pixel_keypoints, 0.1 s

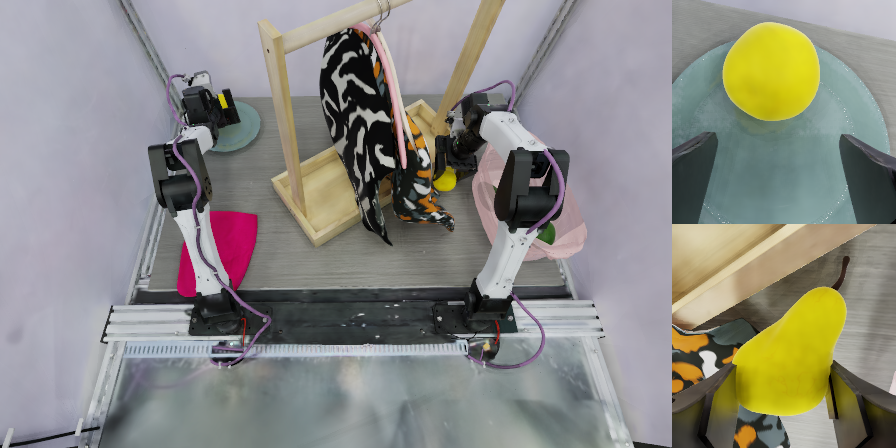R 313 -137 1006, -17 27 95, 99 6 16, 56. L -366 -348 1111, -8 -61 79, 98 -19 -5, 86. Camera 902, -1 -46 -89

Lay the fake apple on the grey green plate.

R636396464607419474619421467 L373356445401325446363330443
